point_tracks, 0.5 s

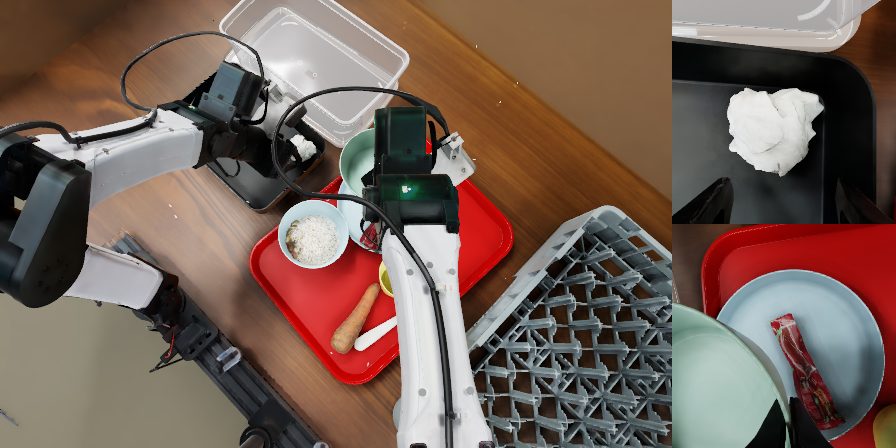R 102 -47 659, 18 -12 98, 58 81 -1, 4. L -90 -126 784, 45 1 89, 73 57 -37, 51. Camera 772, 1 -27 -96
0: (401.2, 197.2, 0.542)
1: (398.9, 185.9, 0.659)
2: (408.4, 199.2, 0.659)
10: (242.5, 141.7, 0.677)
11: (299.5, 163.7, 0.771)
12: (272.4, 143.4, 0.797)

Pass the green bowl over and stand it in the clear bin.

0: (401.1, 197.3, 0.542)
1: (399.8, 187.3, 0.659)
2: (407.5, 198.1, 0.659)
10: (257.2, 109.5, 0.593)
11: (318.9, 143.6, 0.685)
12: (291.5, 118.0, 0.712)
